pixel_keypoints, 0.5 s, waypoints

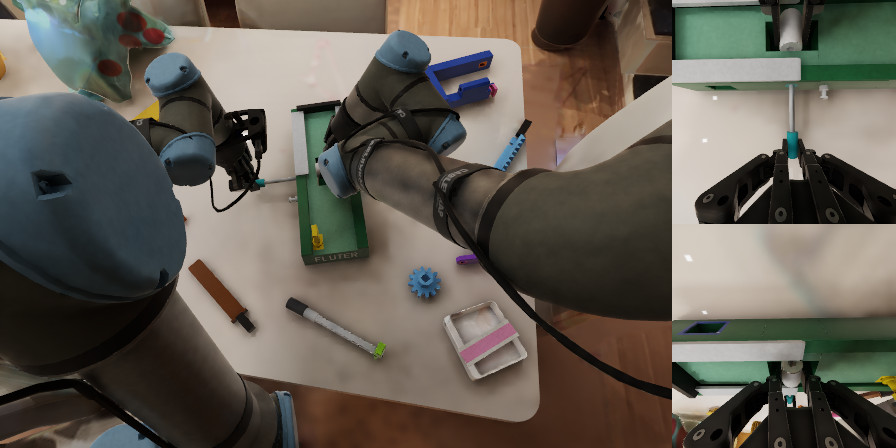R -22 -117 864, -40 47 79, 10 88 -47, 30. L -176 -88 881, 24 44 87, 10 88 -47, 17. Camera 758, -8 -46 -88

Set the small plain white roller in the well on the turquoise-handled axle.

R514366509489415500491426516 L392389500418444505418433496
